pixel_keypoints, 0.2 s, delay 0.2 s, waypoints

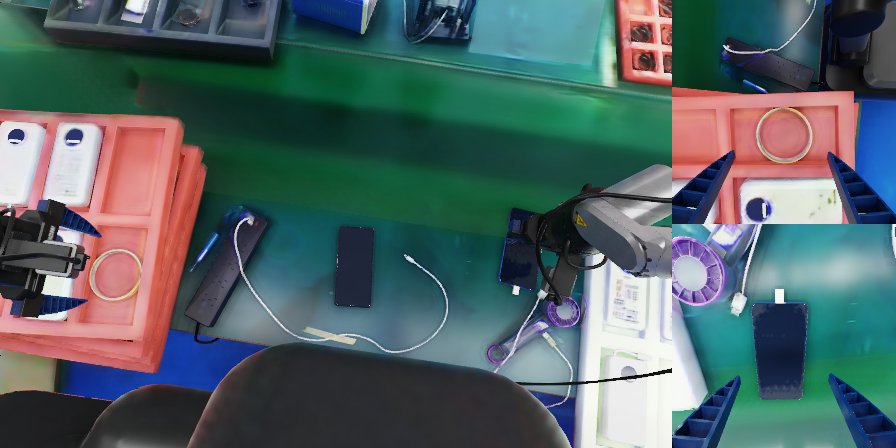R 374 39 877, 0 24 97, -97 -23 6, 87. L -380 64 707, 34 25 91, -10 97 -22, 95. Camera 948, 0 -24 -97

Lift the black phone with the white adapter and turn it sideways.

R733509501732541500672520501 L172540502241623501258506502
